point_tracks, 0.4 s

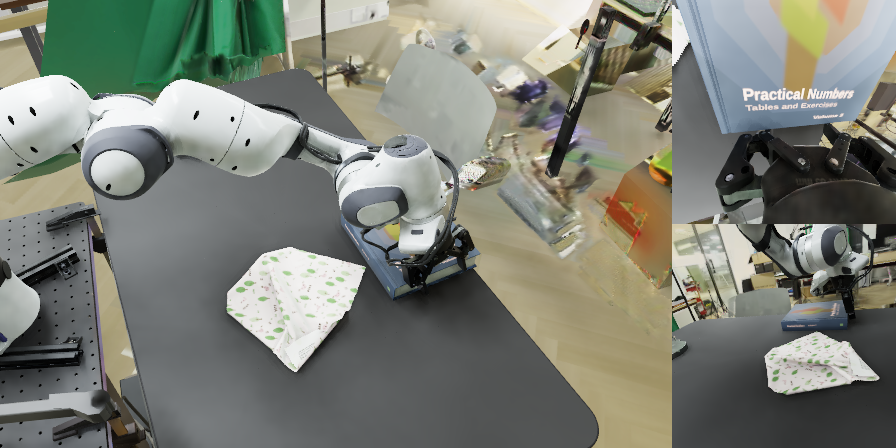R 219 114 1113, 30 71 63, 85 -50 15, 88. Camera 909, 0 -69 -72
0: (432.7, 239.2, 1.037)
1: (422.0, 294.2, 1.104)
2: (466.0, 266.5, 1.121)

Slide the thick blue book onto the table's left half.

0: (420.6, 217.6, 1.087)
1: (413.6, 272.4, 1.152)
2: (449.6, 241.0, 1.181)
